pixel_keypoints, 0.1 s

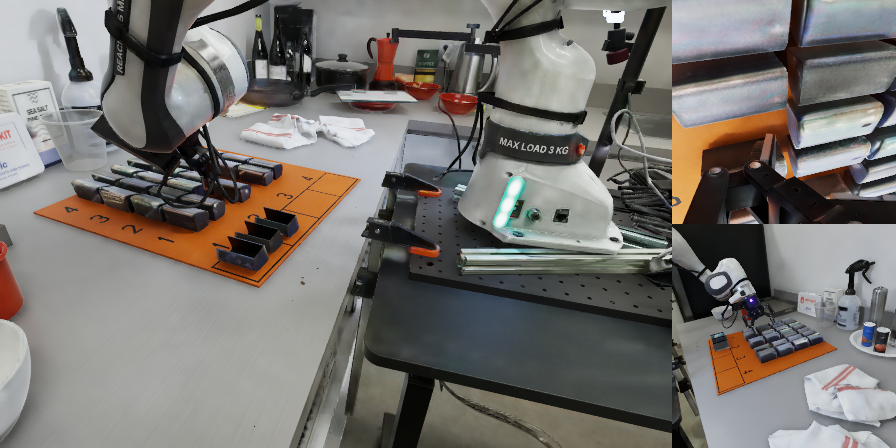R -278 -91 731, -14 55 82, -86 -47 17, 87. Camera 350, 5 -87 -50

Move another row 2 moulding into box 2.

R342371517379458515331421515
